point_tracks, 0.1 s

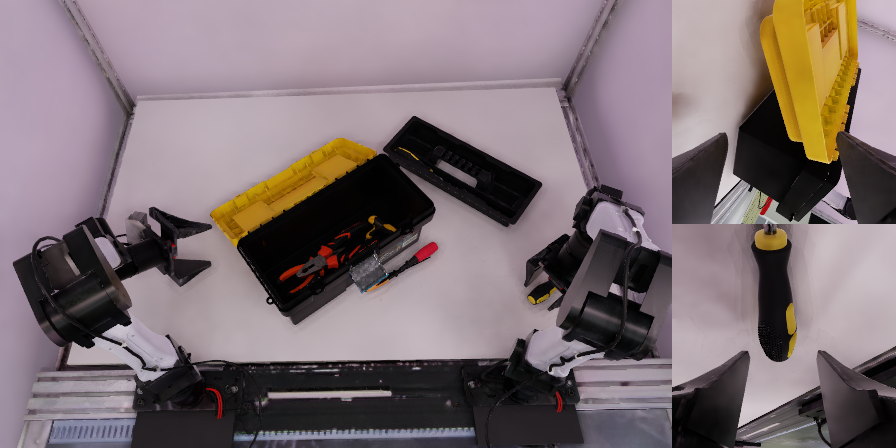R 406 134 966, 3 53 85, 56 69 -46, 58. L -271 43 1012, 68 -32 65, 13 -83 -54, 88. Camera 956, -4 -51 -86
0: (565.3, 264.1, 0.865)
1: (528.4, 277.7, 0.984)
2: (558.3, 308.0, 0.948)
10: (149.1, 267.0, 0.933)
11: (203.3, 223.1, 0.982)
12: (204.1, 265.6, 1.041)

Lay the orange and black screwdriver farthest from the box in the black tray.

0: (563.5, 265.0, 0.876)
1: (527.2, 276.8, 0.997)
2: (557.3, 306.9, 0.962)
10: (149.1, 266.9, 0.933)
11: (203.3, 223.0, 0.982)
12: (204.0, 265.6, 1.041)
